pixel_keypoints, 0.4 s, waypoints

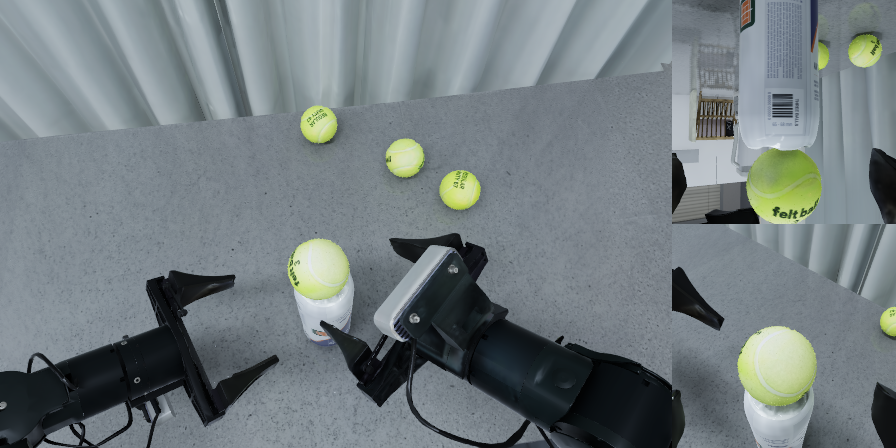R 30 61 452, -66 -28 69, 64 -70 32, 99. L -101 110 527, 79 -24 56, -49 -79 36, 99. Camera 737, 0 -42 -91

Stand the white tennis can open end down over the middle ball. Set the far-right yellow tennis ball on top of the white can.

done
